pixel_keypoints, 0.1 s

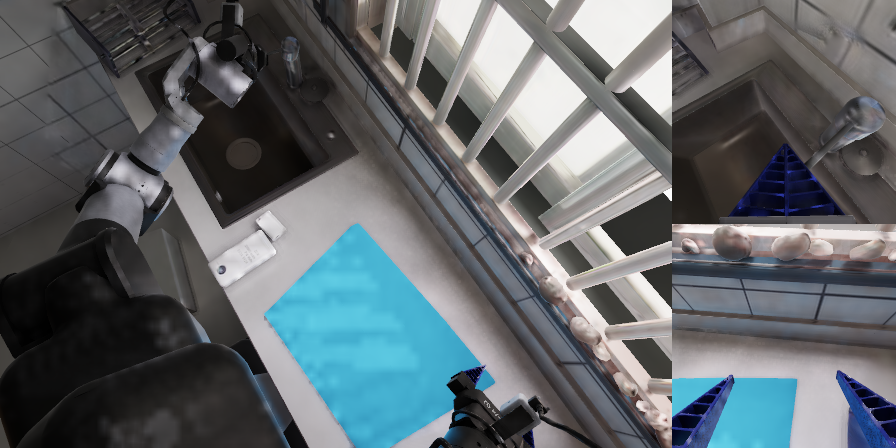R 301 300 736, 62 -31 72, 65 72 -25, 103. L -210 -412 995, 4 -52 85, 100 6 -2, 0. Camera 978, 0 -32 -95

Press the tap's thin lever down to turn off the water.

L401263506418249505409248505
